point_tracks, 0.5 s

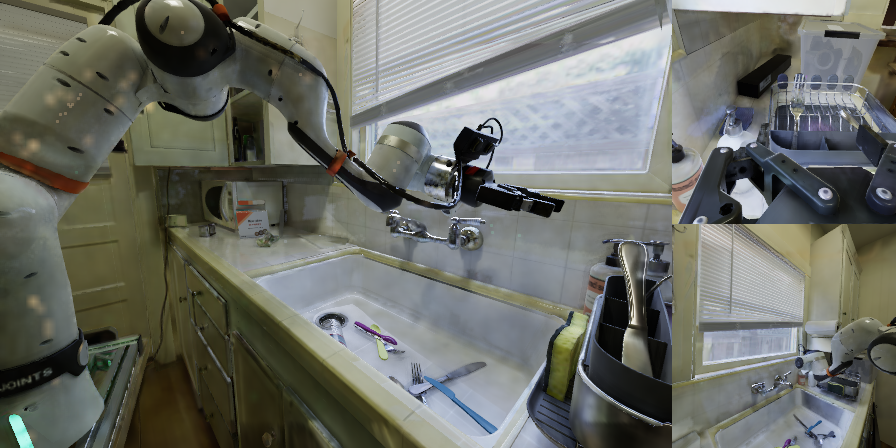R 358 -24 442, 67 36 -65, -72 12 -68, 84. Camera 494, 0 -98 -18
0: (482.6, 188.8, 0.520)
1: (563.7, 206.8, 0.477)
2: (552.5, 211.9, 0.406)

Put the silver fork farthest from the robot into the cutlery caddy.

0: (482.6, 189.2, 0.519)
1: (563.9, 206.6, 0.476)
2: (552.5, 212.7, 0.406)
